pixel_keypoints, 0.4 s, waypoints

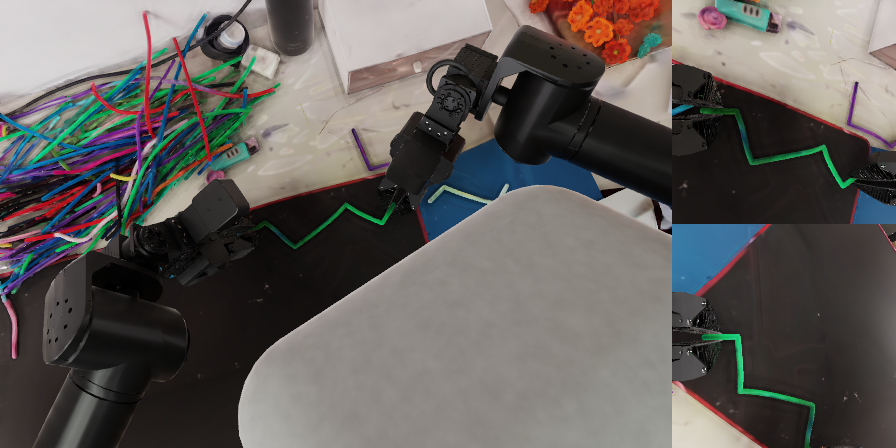R 83 -23 857, -26 55 79, -85 -52 8, 4. L -128 10 855, 41 -14 90, 56 82 -13, 5. Camera 868, 0 -16 -99

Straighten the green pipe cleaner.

R622425478579493483571476484 L340567476400558479395540478
